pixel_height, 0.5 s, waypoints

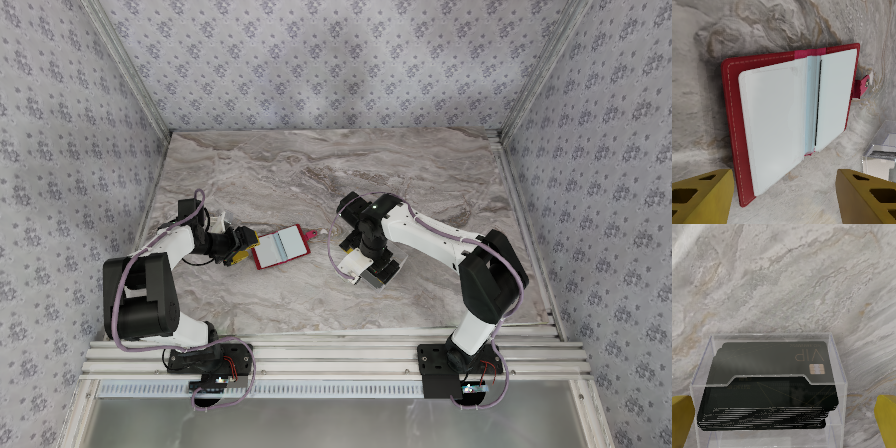R 80 870 383, -6 100 -3, -73 -3 68, 92. L -229 897 443, 64 73 26, 67 -69 27, 50. Camera 955, 0 87 50, 100 0 0

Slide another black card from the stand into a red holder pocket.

R368266083498500498501 L251248058500500500501
